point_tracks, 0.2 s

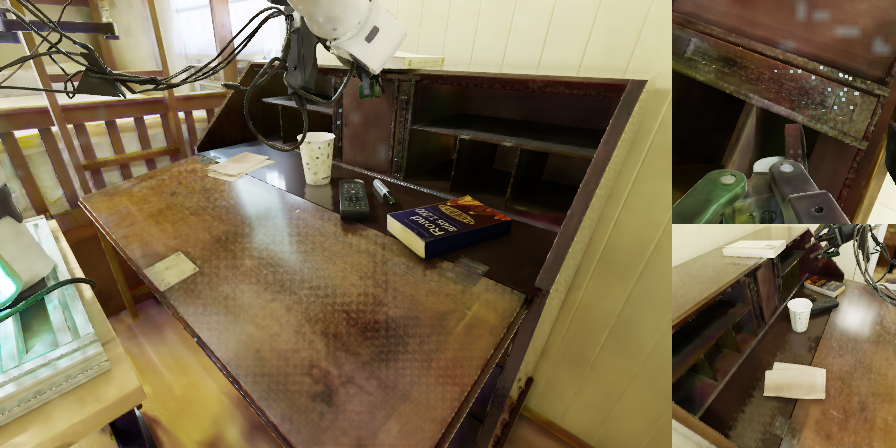R 78 -272 615, 36 3 93, -5 -100 5, 40. Camera 286, 0 -88 -48
0: (358.7, 44.3, 0.503)
1: (378.4, 94.5, 0.613)
2: (376.7, 63.0, 0.616)

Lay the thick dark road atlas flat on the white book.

0: (380.4, 40.6, 0.479)
1: (394.1, 104.0, 0.583)
2: (389.3, 75.1, 0.598)
